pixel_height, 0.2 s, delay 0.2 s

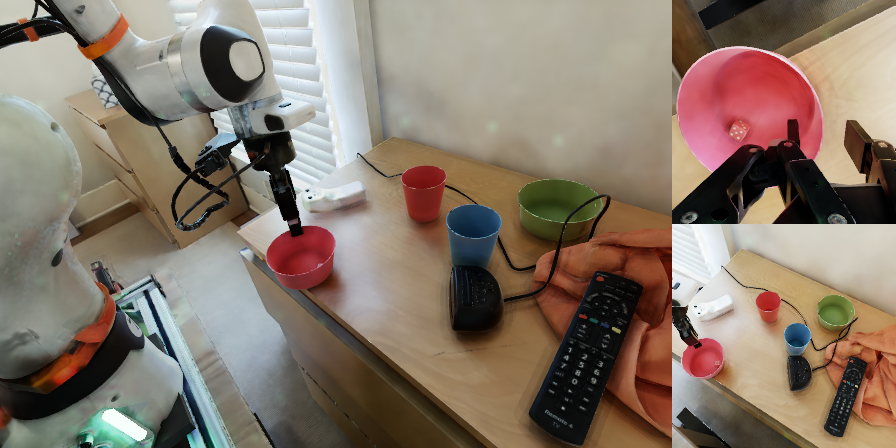R -142 384 508, 6 98 -20, -23 21 95, 40. Camera 441, -11 61 78, 98 18 0

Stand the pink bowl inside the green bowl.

R295229049502501501500
